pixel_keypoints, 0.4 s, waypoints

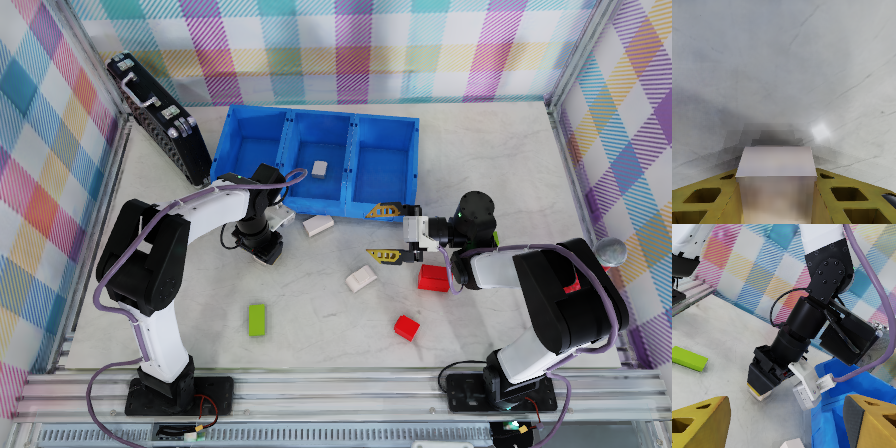R 66 18 861, -100 1 1, -2 -100 -1, 59. L -162 65 1040, 2 49 87, 84 47 -28, 30. Camera 950, -2 -50 -87

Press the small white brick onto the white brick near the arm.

R588514499523544499522484500 L417490460431535467424529459
